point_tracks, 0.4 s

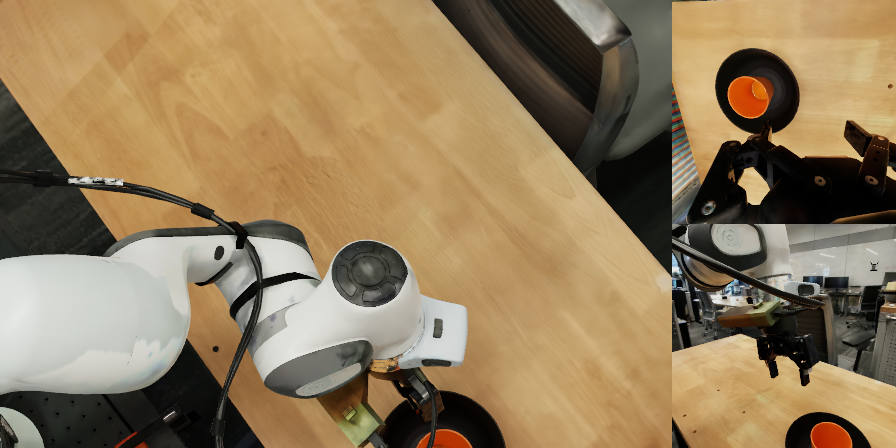R 76 191 1311, 13 43 89, -60 -68 42, 83. Camera 1478, 0 -29 -96
0: (389.3, 347.9, 1.204)
1: (424.8, 411.6, 1.289)
2: (372.1, 349.1, 1.332)

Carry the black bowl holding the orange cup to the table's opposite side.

0: (389.5, 346.9, 1.201)
1: (423.7, 411.6, 1.287)
2: (371.2, 348.8, 1.329)
